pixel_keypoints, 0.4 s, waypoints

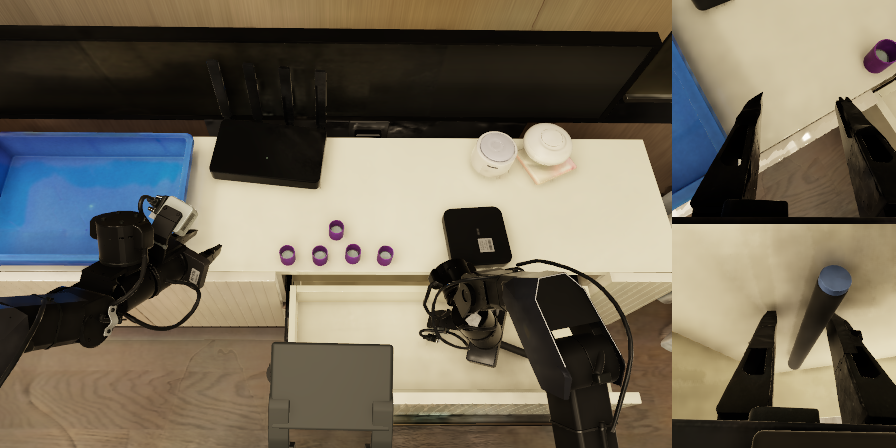R 296 225 961, 44 44 79, 30 -89 33, 28. L -207 28 804, 37 -31 87, 87 45 -20, 41. Camera 854, 2 -44 -90

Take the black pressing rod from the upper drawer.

R641648492652690496656657493 L316572500386541499352513500
